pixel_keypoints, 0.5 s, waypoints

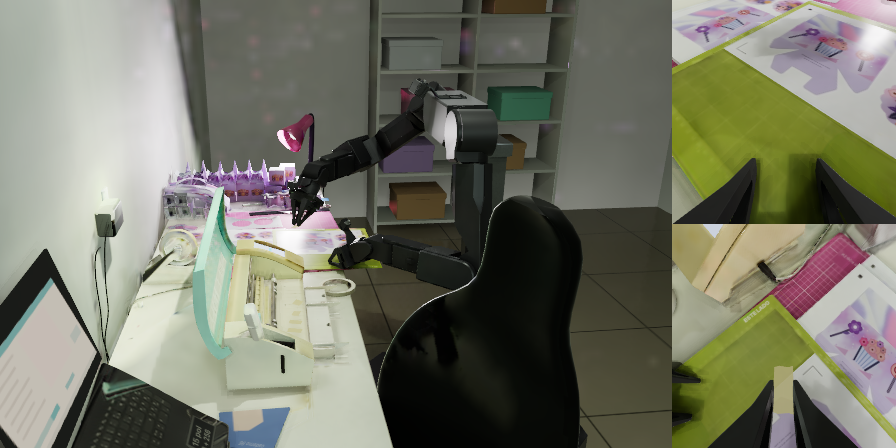R -122 -6 2017, -34 92 -18, -83 -20 52, 15. L 1 109 2001, -65 27 71, 67 -24 70, 45. Camera 805, 0 -94 -34

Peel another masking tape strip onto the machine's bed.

R476450469467505469460503466 L527542499508554499494563499
